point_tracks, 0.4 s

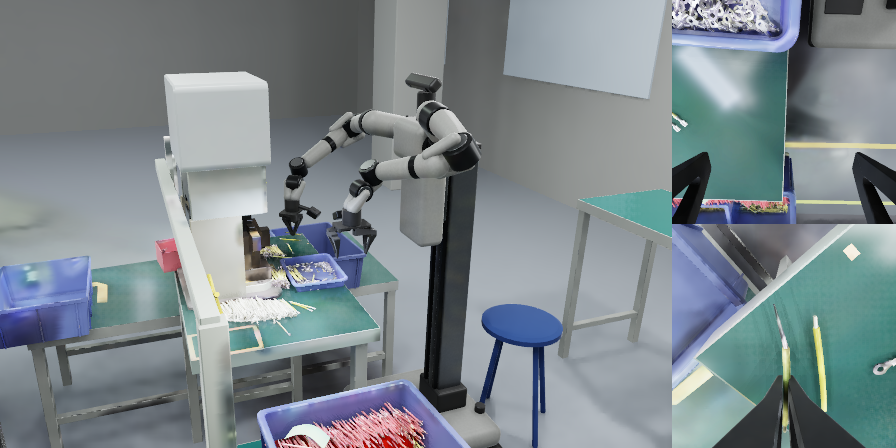R -164 32 2248, 0 94 35, -35 33 -88, 3. L 46 84 1766, 0 94 33, 94 -11 33, 89. Camera 824, 0 -94 -34
0: (292.0, 202.4, 2.205)
1: (294.1, 231.3, 2.258)
2: (291.6, 233.4, 2.237)
10: (351.8, 213.9, 1.726)
11: (368.1, 249.7, 1.784)
12: (334.2, 254.5, 1.747)

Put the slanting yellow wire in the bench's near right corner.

0: (292.1, 204.3, 2.206)
1: (293.9, 233.3, 2.257)
2: (291.7, 235.1, 2.240)
10: (351.8, 213.9, 1.726)
11: (368.0, 249.7, 1.784)
12: (334.2, 254.5, 1.747)
